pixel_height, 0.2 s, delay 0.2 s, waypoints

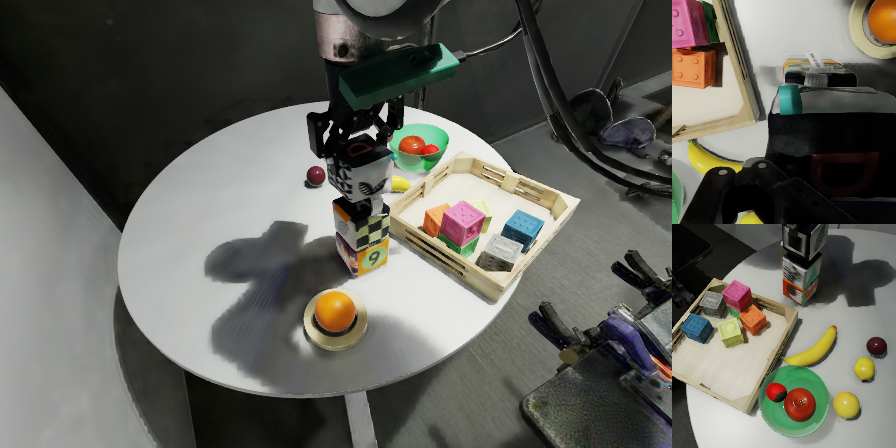R 11 309 429, 1 100 0, -89 1 -46, 81. Camera 547, -6 72 70, 100 9 0

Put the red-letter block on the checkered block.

R359165237500499500459
